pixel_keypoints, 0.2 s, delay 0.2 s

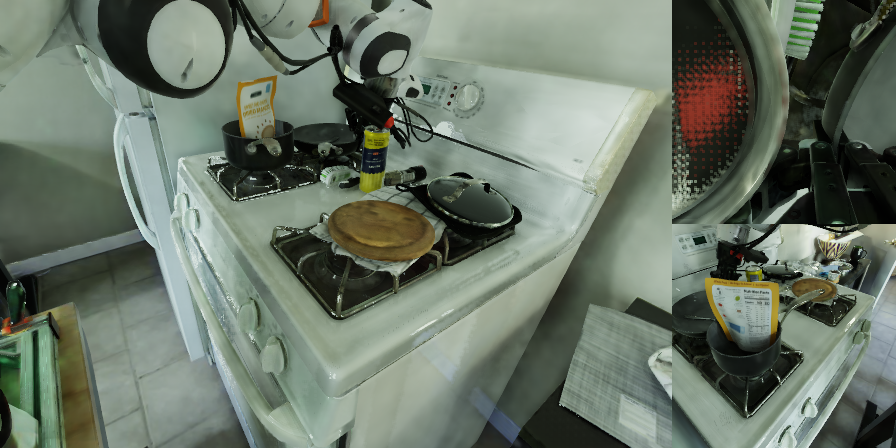R 58 -203 849, -24 57 78, -75 -62 22, 7. Camera 341, 4 -85 -53

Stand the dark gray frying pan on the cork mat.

R540263439530336449525330450
